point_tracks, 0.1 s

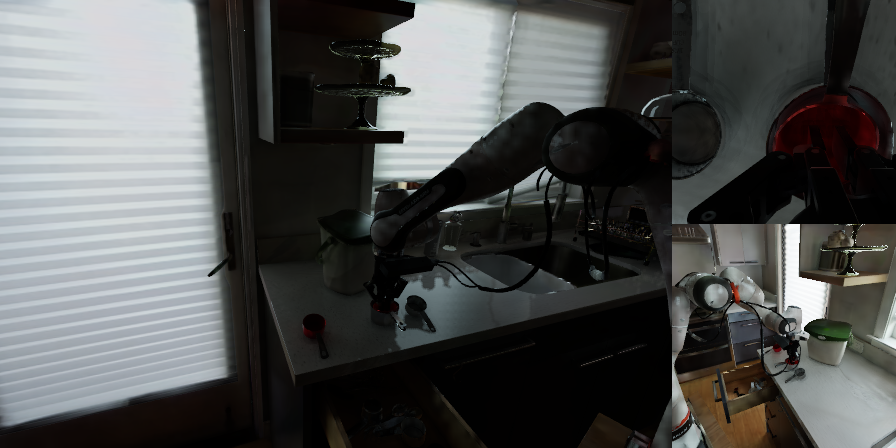R 140 243 943, -2 96 27, -94 8 -34, 15. Camera 543, 3 -96 -29
0: (386.7, 269.5, 0.910)
1: (389.7, 306.9, 0.948)
2: (378.9, 308.9, 0.937)

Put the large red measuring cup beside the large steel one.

0: (387.6, 271.2, 0.908)
1: (390.0, 308.0, 0.949)
2: (379.3, 310.0, 0.937)
